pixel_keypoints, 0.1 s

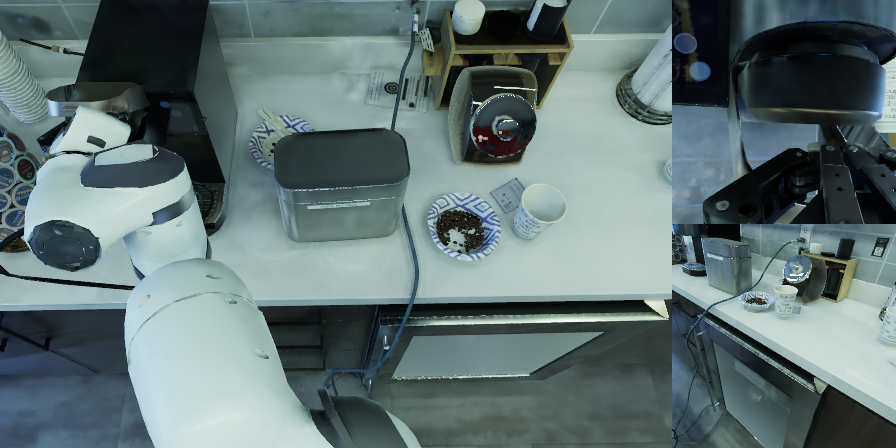R -382 -169 798, -29 -57 77, -95 29 -14, 0. Camera 992, 0 -45 -89

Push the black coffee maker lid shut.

R255408508267351506255355506
